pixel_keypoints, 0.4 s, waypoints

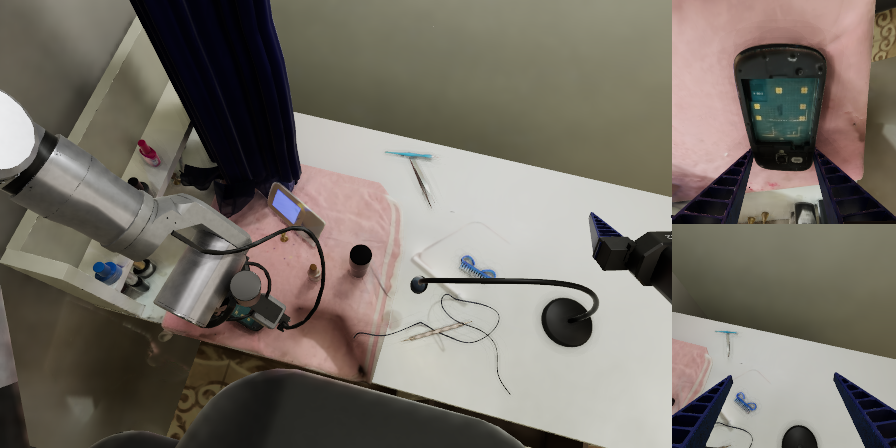R 372 -9 575, -3 -55 84, 100 -2 3, 103. L -199 120 815, -13 27 95, -48 82 -30, 61. Camera 818, 0 -37 -93

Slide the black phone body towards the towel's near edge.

L380586500380618507395585494
